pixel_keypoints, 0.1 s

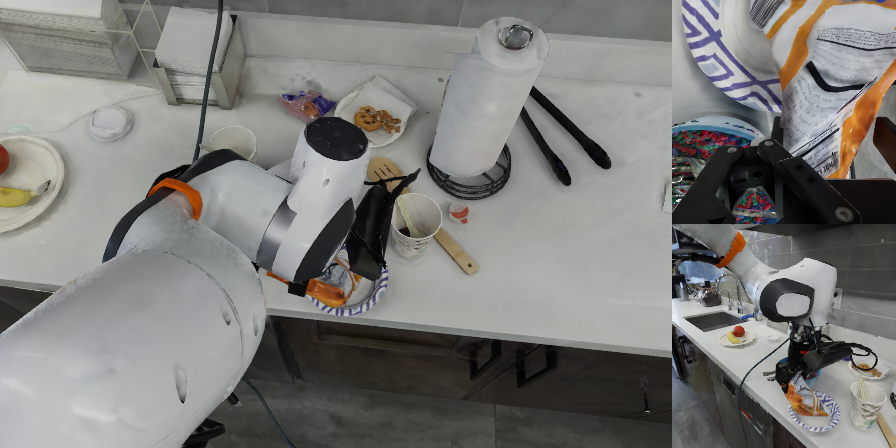R -50 72 840, -14 47 87, -23 84 -49, 67. Camera 873, -1 -46 -89

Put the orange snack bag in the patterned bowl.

R479528509480540509465610511
